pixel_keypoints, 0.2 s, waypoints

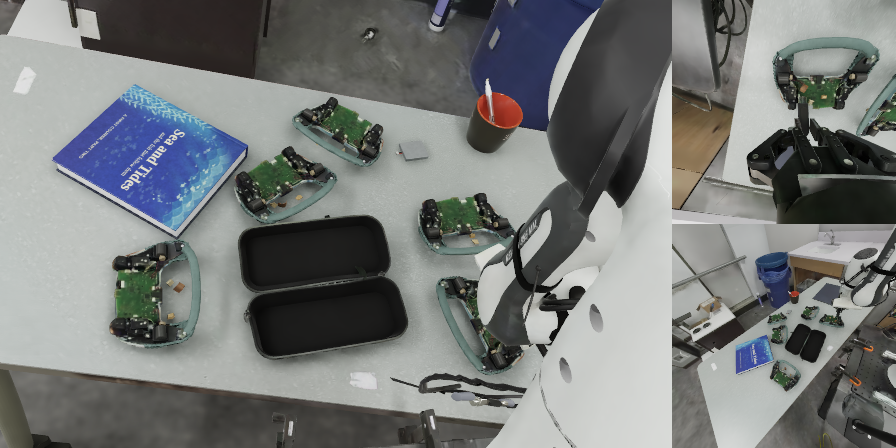R 302 132 955, 5 47 88, -35 -82 46, 18. Camera 888, 18 -54 -82

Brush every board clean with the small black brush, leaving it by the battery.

R719586508702641511696625502
